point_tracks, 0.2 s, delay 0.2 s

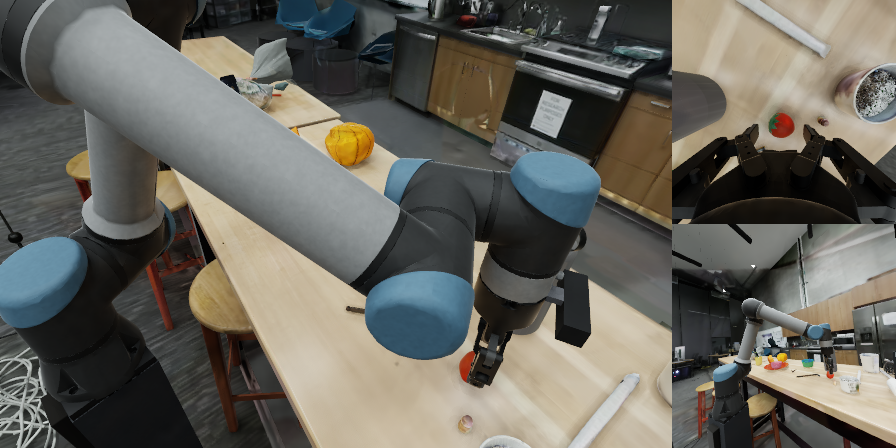R 206 187 525, 0 79 61, -45 55 -71, 69. Camera 522, 0 -79 -61
0: (505.1, 299.5, 0.452)
1: (486.1, 332.3, 0.557)
2: (475.5, 382.9, 0.494)

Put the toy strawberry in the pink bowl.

0: (499.6, 310.5, 0.465)
1: (481.7, 340.4, 0.570)
2: (470.8, 390.8, 0.507)
